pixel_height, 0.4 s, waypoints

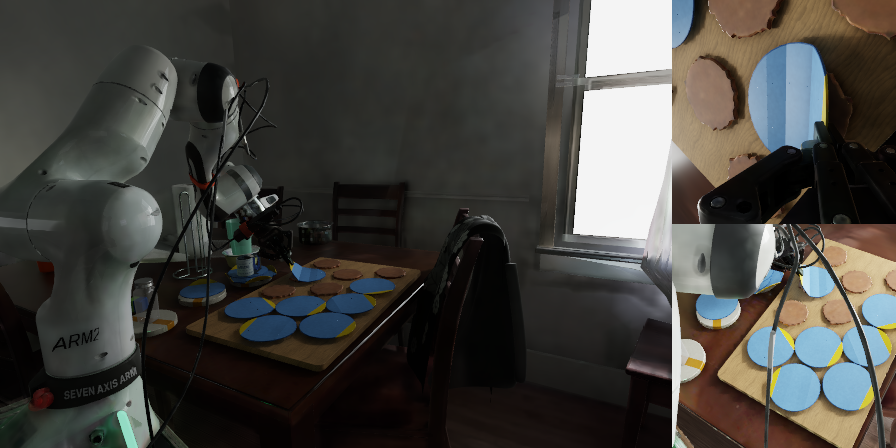R -155 369 1187, 55 84 -1, -84 55 0, 4. Camera 437, -1 21 98, 100 4 0

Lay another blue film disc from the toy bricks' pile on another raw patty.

R290263065500500500513
